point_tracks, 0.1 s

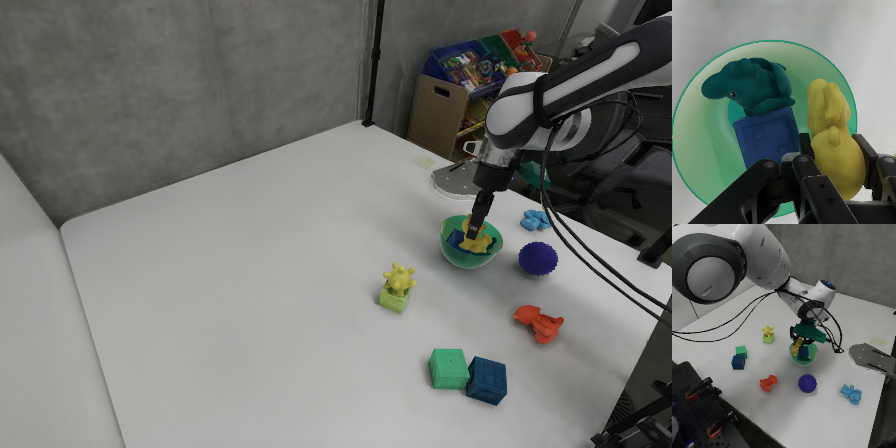R 326 18 774, -13 89 44, -47 33 -81, 34. Camera 639, 1 -75 -66
0: (490.0, 183.9, 0.722)
1: (474.4, 227.6, 0.796)
2: (471.4, 235.6, 0.753)

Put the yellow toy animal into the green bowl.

0: (488.4, 186.6, 0.730)
1: (471.6, 230.6, 0.797)
2: (470.3, 235.0, 0.774)
